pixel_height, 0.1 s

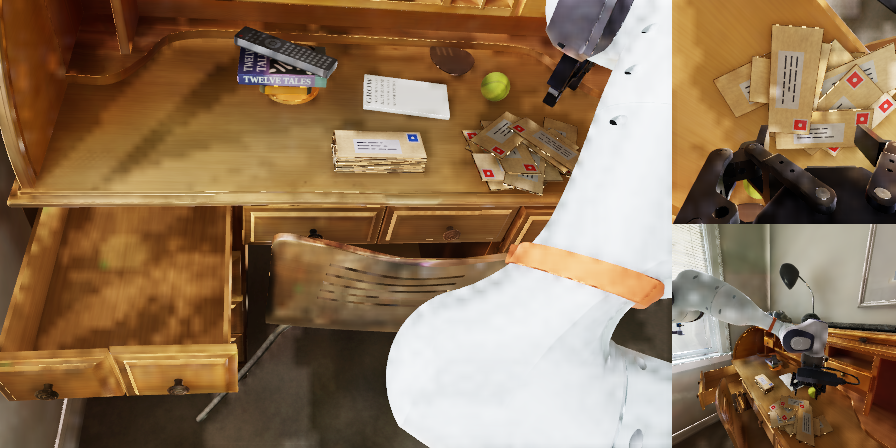R 472 592 838, -8 100 -3, -68 -7 -73, 87. Camera 713, 9 76 64, 99 -11 0

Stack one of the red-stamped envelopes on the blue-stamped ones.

R563095122500503500501
